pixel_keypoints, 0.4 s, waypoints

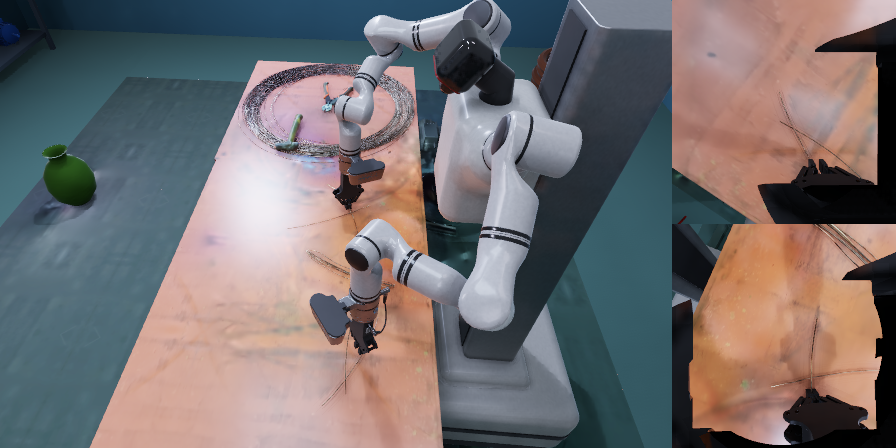R 36 -55 1347, 0 70 71, -94 24 -24, 1. L 53 268 983, -1 70 71, -48 -63 61, 11. Camera 930, 0 -70 -71

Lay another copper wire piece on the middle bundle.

R513422496514468495510470497 L528638503519677500534688507
